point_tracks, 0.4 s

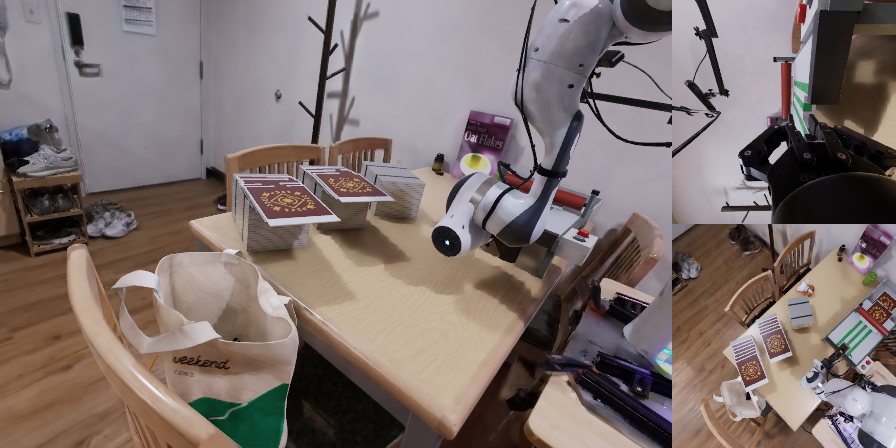R 464 -34 960, 70 -21 69, -16 89 43, 31. Camera 439, 15 -89 -42
0: (489.5, 220.4, 0.877)
1: (510.6, 203.0, 0.949)
2: (503.8, 220.0, 0.970)

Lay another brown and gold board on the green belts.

0: (484.8, 212.8, 0.812)
1: (502.3, 192.9, 0.892)
2: (495.5, 211.2, 0.913)
